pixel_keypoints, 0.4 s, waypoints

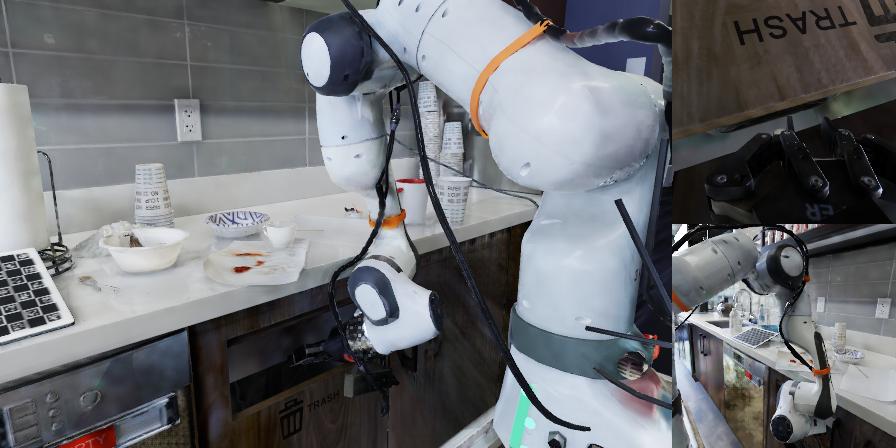R -79 288 987, -74 40 54, -63 -15 -76, 35. Camera 270, 0 -97 -23

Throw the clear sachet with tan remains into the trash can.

R550638446520697424502701413
